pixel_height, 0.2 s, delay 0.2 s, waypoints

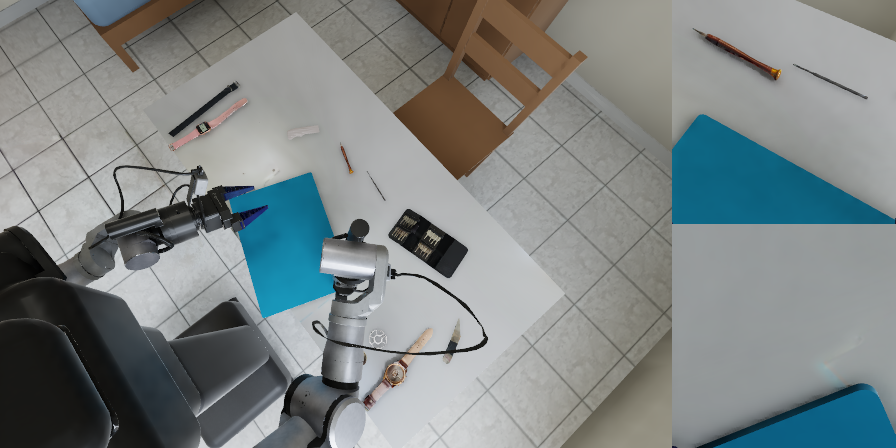R 11 880 83, 0 100 0, -9 0 -100, 85. L -202 768 264, 85 27 46, 53 -43 -73, 87. Camera 892, -1 97 25, 100 1 0

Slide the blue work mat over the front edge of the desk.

R328274013500499500499 L238220096460491477484
